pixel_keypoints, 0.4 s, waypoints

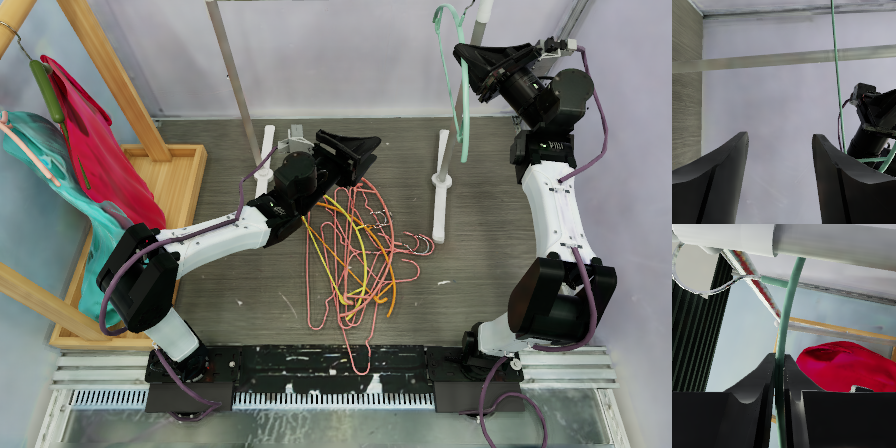R 214 -292 688, -57 -80 20, -7 29 95, 7. L 69 -150 812, 59 -69 41, 6 -48 -88, 50. Camera 941, -1 -49 -87

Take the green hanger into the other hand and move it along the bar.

R663324535622240532618251523 L499446498536372501532402495
